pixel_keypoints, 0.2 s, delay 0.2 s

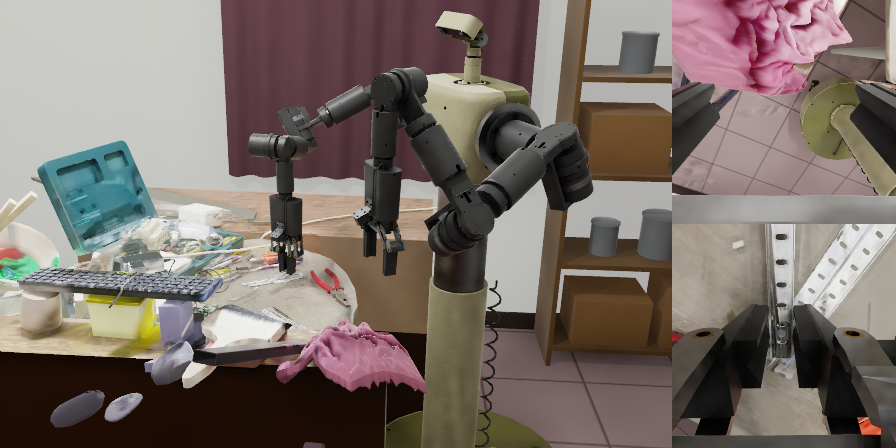R -134 119 2043, 0 94 34, -82 -20 54, 15. L 83 81 1425, -2 94 34, -35 -33 88, 78. Camera 857, 0 -94 -34

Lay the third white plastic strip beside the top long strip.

R449514481454577482445575477 L545474500533549500553577500
